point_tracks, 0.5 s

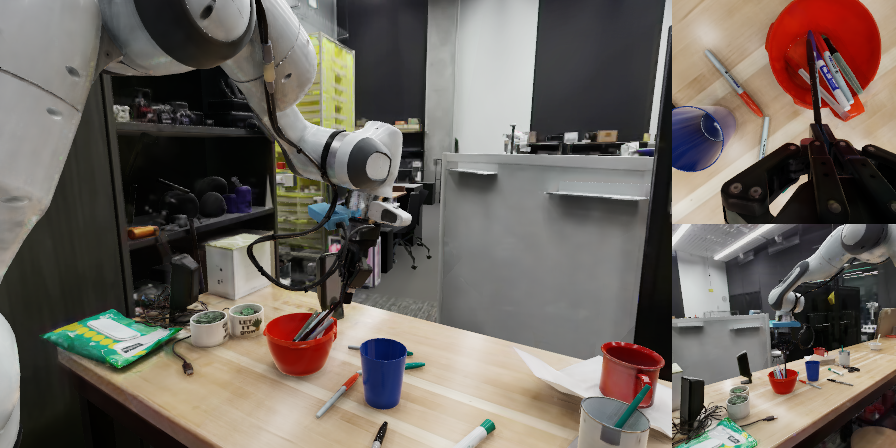R 20 146 816, -21 97 14, -31 -20 93, 6. Camera 437, 0 -98 -19
0: (359.0, 239.2, 0.800)
1: (348.1, 299.1, 0.804)
2: (343.8, 294.4, 0.828)

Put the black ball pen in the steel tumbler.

0: (348.7, 165.5, 0.743)
1: (351.1, 230.9, 0.754)
2: (348.3, 229.0, 0.774)
